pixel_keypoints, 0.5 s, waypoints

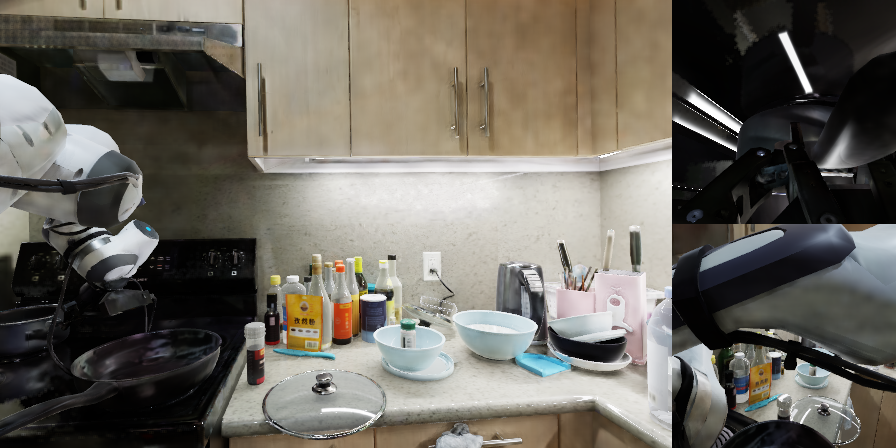R -697 260 856, -67 72 16, -22 1 -97, 31. Camera 387, -2 -100 -1

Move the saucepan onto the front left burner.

R263601502242646487234648522
